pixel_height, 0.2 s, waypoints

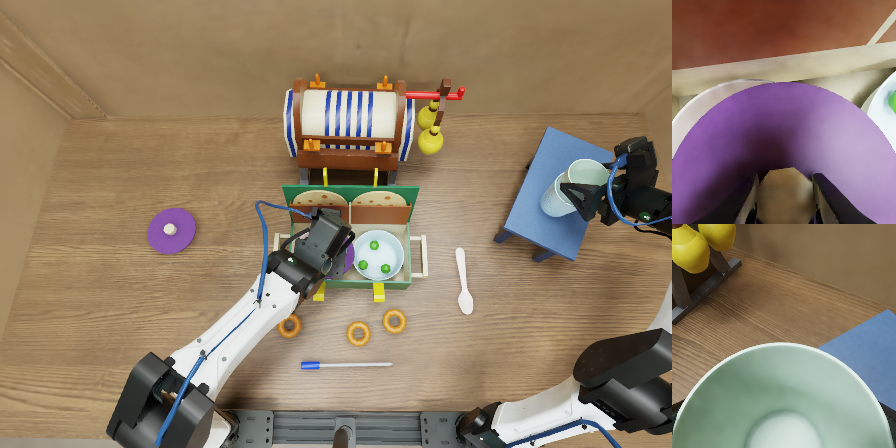R 436 628 302, -42 59 69, 87 4 49, 75. L -45 771 208, 12 90 43, 98 -5 -17, 27. Camera 869, -3 94 33, 100 3 0

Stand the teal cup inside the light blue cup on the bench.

R580182238503501497489 L324251092505500501473
